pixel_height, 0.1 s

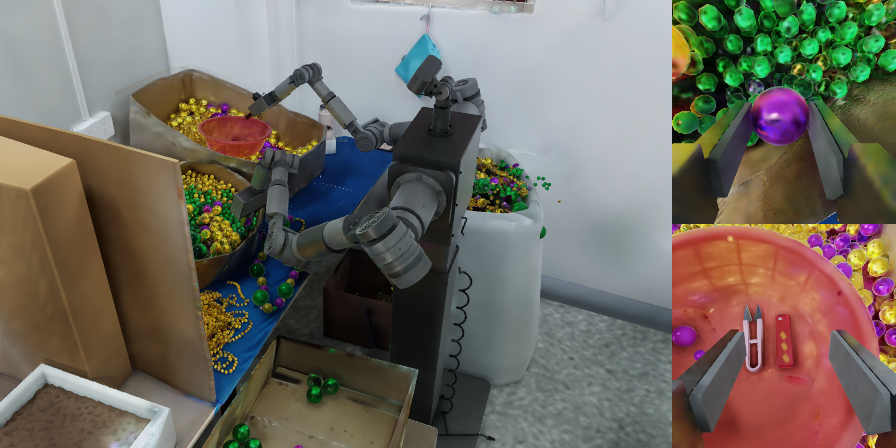R -317 987 2176, -65 65 39, 51 0 86, 44. L -291 1143 1695, -30 92 26, 65 0 76, 29. Camera 1258, 0 56 83, 100 0 0

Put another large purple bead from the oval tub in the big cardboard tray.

R252114271500500500499 L247212151497499495494
